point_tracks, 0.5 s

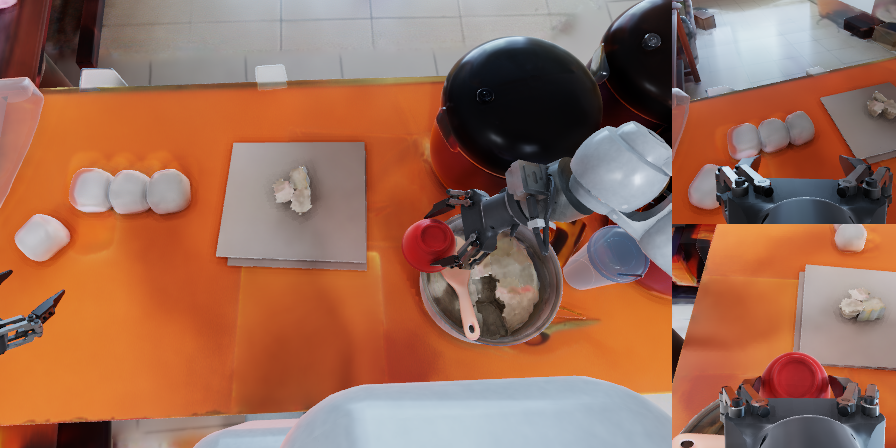R 152 26 799, -54 30 78, -7 -95 32, 78. L -439 86 731, 29 -51 81, 94 32 -14, 89. Camera 964, 0 -32 -95
0: (490.3, 216.6, 0.705)
1: (435.5, 270.3, 0.784)
2: (427.4, 211.5, 0.815)
10: (-38.7, 340.7, 0.634)
11: (67.4, 295.7, 0.724)
12: (3.1, 270.8, 0.739)

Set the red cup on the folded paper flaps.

0: (472.6, 209.8, 0.712)
1: (420.8, 263.2, 0.790)
2: (412.1, 208.7, 0.820)
